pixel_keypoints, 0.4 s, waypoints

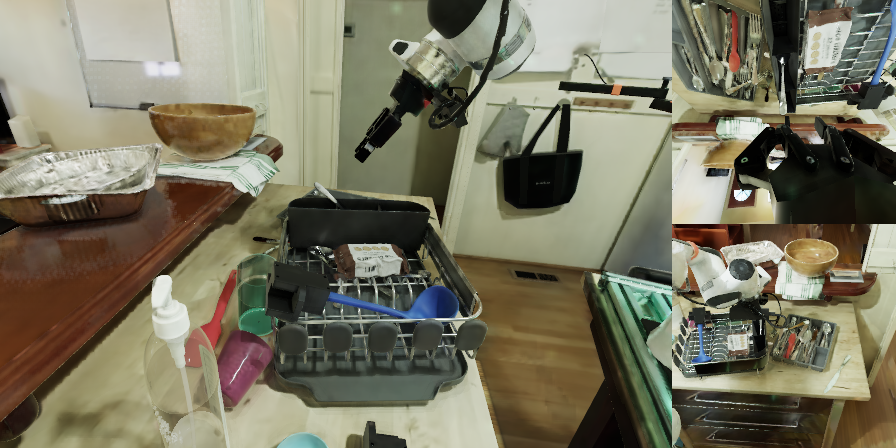R 50 -139 680, -61 71 34, -5 39 -92, 45. Camera 452, 4 -89 -45

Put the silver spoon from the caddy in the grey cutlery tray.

R542356567502414559501427575
